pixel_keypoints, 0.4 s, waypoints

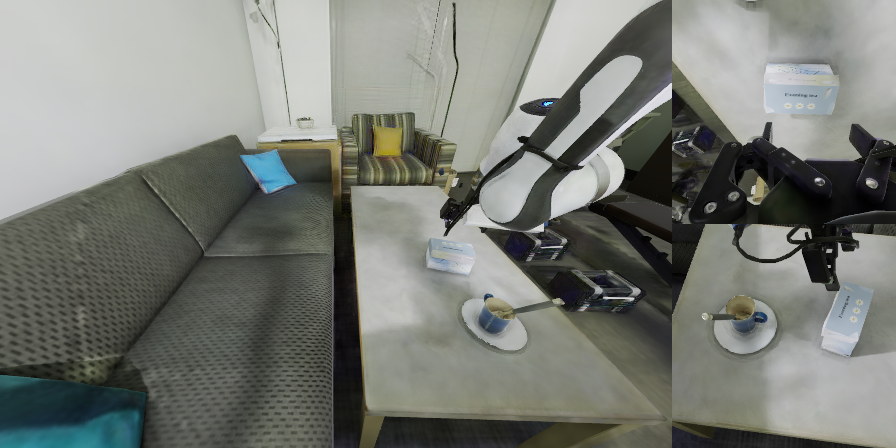R 368 12 600, 13 56 82, -96 -14 25, 88. Camera 521, -2 -84 -54

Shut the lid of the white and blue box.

done
